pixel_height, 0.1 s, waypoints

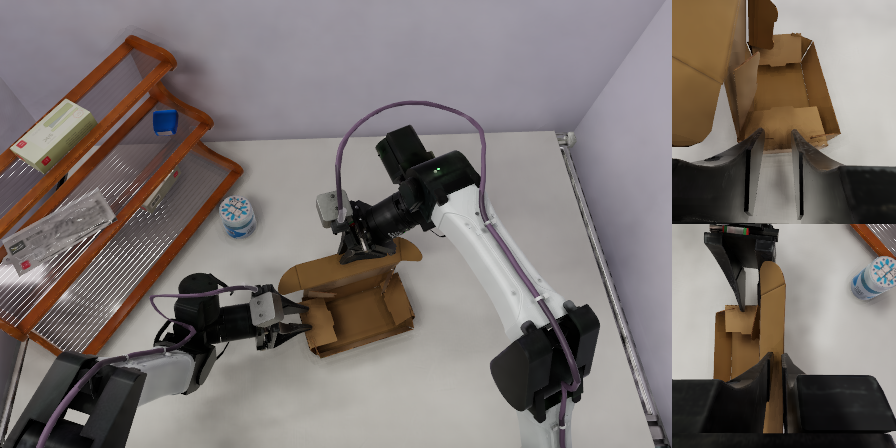R 20 733 326, -77 60 -22, -30 -5 95, 12. L -47 847 256, 96 17 21, 21 2 -98, 30. Camera 918, 1 89 46, 100 -1 0

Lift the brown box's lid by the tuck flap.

R343254188502500500499 L307316069498498502501
